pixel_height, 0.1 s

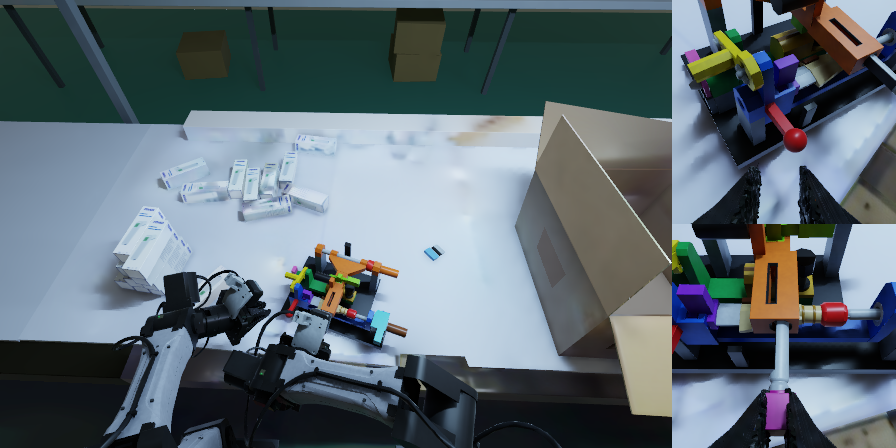R -45 730 278, 29 59 75, 93 1 -36, 9. L -169 724 332, 69 57 45, 59 -7 -80, 22. Camera 872, -1 78 62, 100 1 0

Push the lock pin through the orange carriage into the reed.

R318332143501499499491 L263310149500500500501
